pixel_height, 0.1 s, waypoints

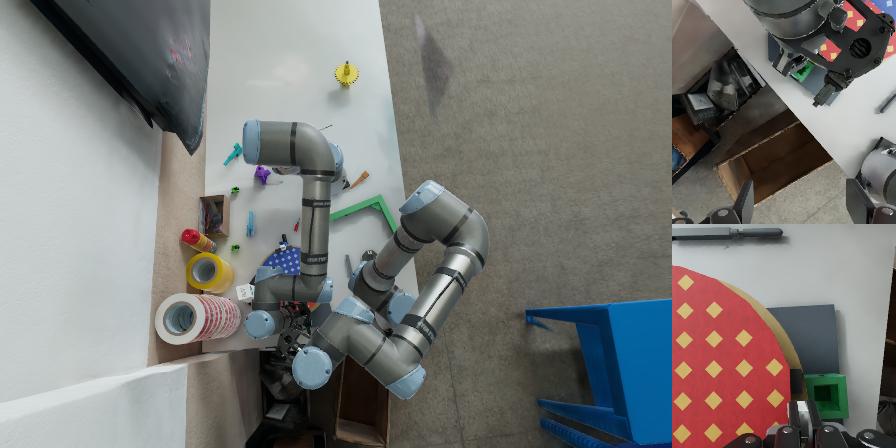R -129 1286 26, 25 96 11, 26 4 -97, 9. L -47 1038 -83, 0 100 1, 58 -1 82, 66. Camera 1429, 0 96 26, 100 0 0

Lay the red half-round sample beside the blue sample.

R299315138500501501492 L319354391500501501501
